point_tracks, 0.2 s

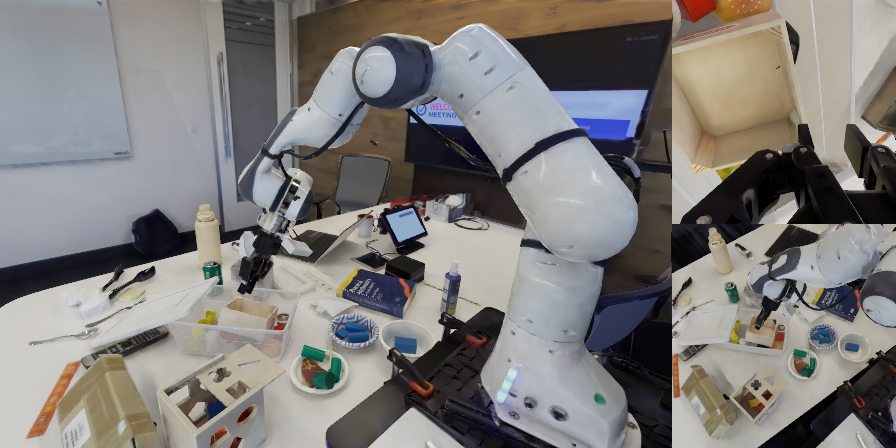R -241 174 895, -42 91 -2, -26 -14 -96, 30. Camera 650, 3 -94 -33
0: (265.0, 248.3, 0.898)
1: (250.7, 288.7, 0.919)
2: (241.1, 289.5, 0.871)

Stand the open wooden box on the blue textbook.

0: (262.2, 246.9, 0.900)
1: (251.1, 287.9, 0.924)
2: (243.1, 290.2, 0.875)
